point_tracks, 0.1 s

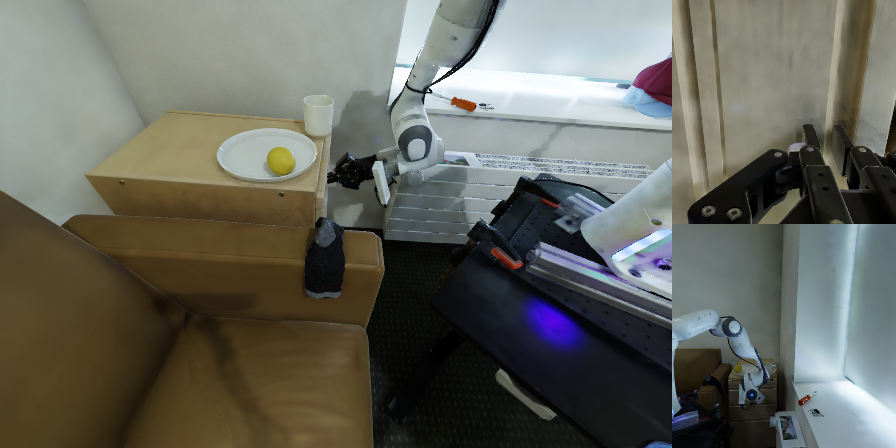R -20 -150 824, -95 19 25, -32 -67 -67, 18. Camera 423, 6 -69 -72
0: (365.9, 168.9, 0.794)
1: (331.9, 182.5, 0.837)
2: (328.0, 173.2, 0.812)

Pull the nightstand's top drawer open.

0: (365.8, 168.8, 0.794)
1: (331.8, 182.6, 0.838)
2: (327.9, 173.4, 0.813)
